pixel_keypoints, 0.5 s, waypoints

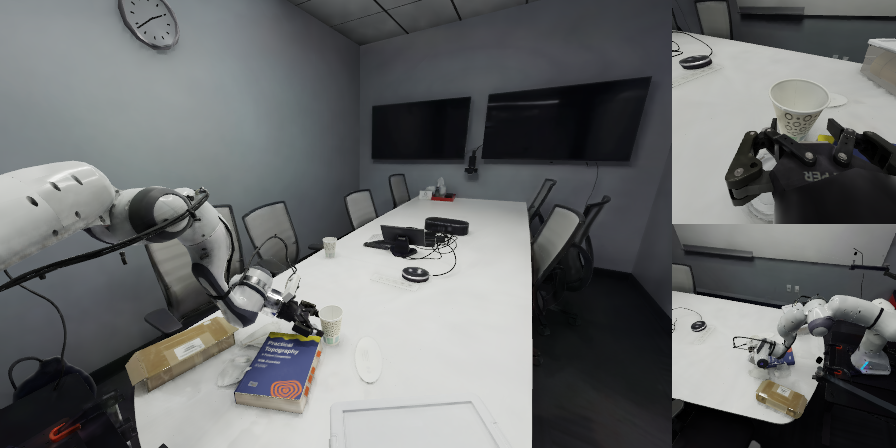R -39 351 931, 90 43 10, -3 29 -96, 88. Camera 662, -2 -96 -28

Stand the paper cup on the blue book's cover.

R466634508498639515496671505
